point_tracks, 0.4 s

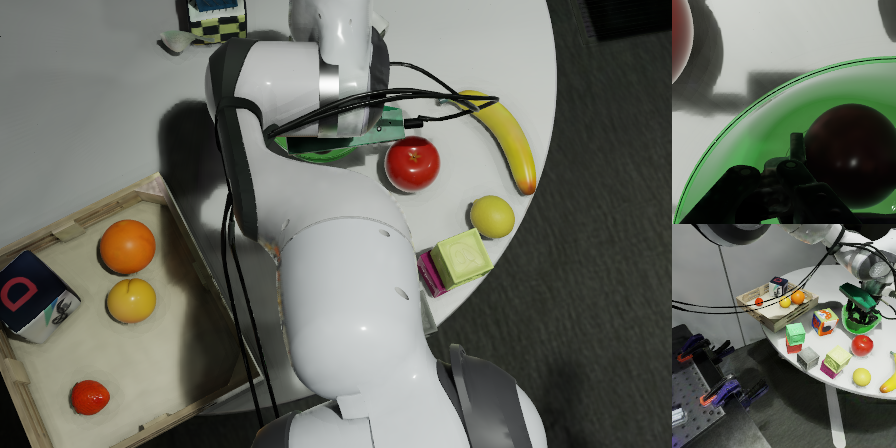R -21 -122 1116, -6 36 93, -99 13 -11, 52. Camera 1070, 0 -27 -96
0: (324.3, 89.6, 1.004)
1: (346.2, 131.5, 1.120)
2: (294.5, 137.5, 1.112)

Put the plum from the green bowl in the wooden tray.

0: (315.2, 62.2, 0.908)
1: (325.2, 113.1, 1.021)
2: (299.6, 115.6, 1.018)
